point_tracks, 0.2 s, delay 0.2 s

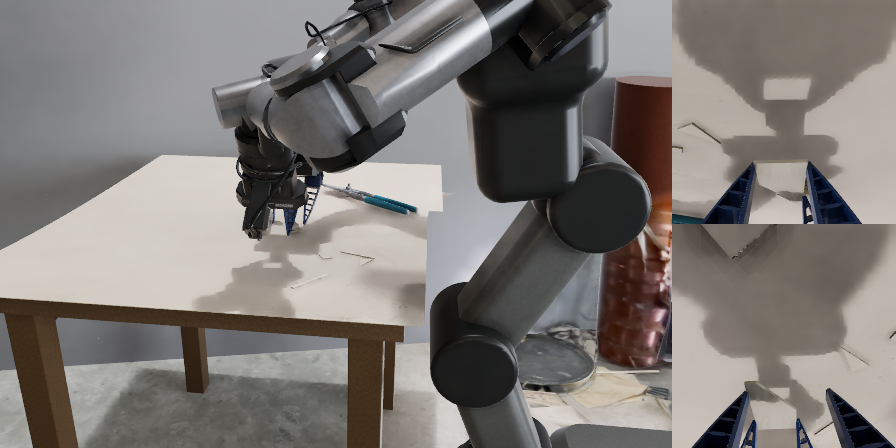R -89 -13 1187, -6 100 -1, 99 5 -13, 56. L -107 7 1142, 5 73 68, -99 -5 12, 35. Camera 483, 0 -93 -36
0: (292.5, 153.8, 1.189)
1: (269.2, 215.9, 1.192)
2: (308.8, 218.0, 1.183)
10: (269.4, 176.3, 1.060)
11: (262.6, 227.2, 1.145)
12: (292.2, 228.6, 1.139)

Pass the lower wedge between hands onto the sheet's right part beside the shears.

0: (286.7, 158.0, 1.172)
1: (263.4, 221.0, 1.175)
2: (303.5, 223.0, 1.166)
10: (269.4, 175.9, 1.062)
11: (264.1, 226.8, 1.146)
12: (290.6, 228.1, 1.140)
